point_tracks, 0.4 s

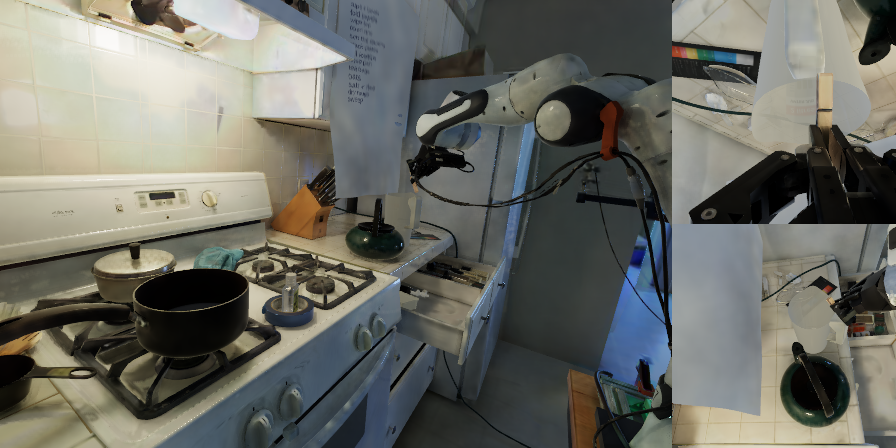R 292 -164 1213, -24 64 73, -95 0 -31, 9. Camera 544, 8 -97 -22
0: (428.9, 154.4, 1.126)
1: (417.9, 180.2, 1.218)
2: (411.0, 179.8, 1.209)

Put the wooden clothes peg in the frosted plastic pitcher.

0: (424.9, 153.9, 1.146)
1: (412.0, 177.7, 1.241)
2: (407.4, 177.5, 1.234)
